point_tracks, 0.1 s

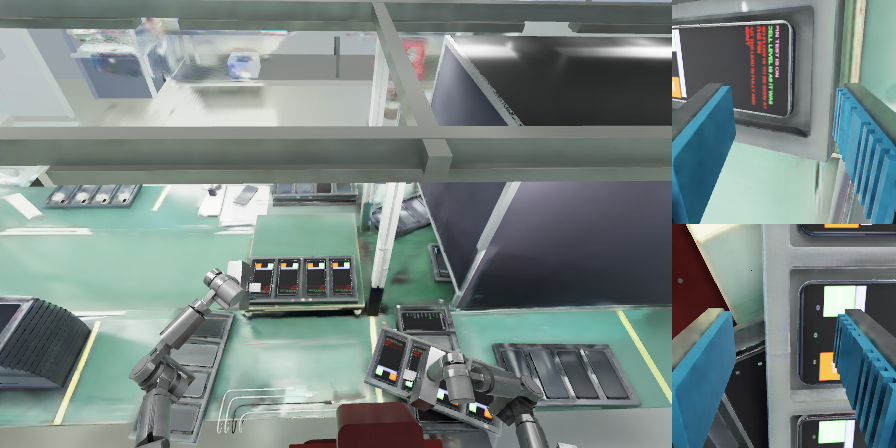R 232 494 1049, -14 60 79, 37 -71 60, 39. L -286 229 1194, 11 30 95, 2 95 -30, 40. Camera 1220, 2 -69 -72
0: (427.2, 378.7, 0.954)
1: (410.8, 398.5, 1.031)
2: (415.6, 378.9, 1.067)
10: (239.0, 286.5, 1.080)
11: (251.8, 299.8, 1.185)
12: (252.7, 282.1, 1.203)

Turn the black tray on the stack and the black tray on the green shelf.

0: (426.8, 379.7, 0.958)
1: (410.4, 399.1, 1.035)
2: (415.0, 380.2, 1.070)
10: (240.1, 287.5, 1.090)
11: (251.4, 301.5, 1.194)
12: (252.5, 284.3, 1.213)
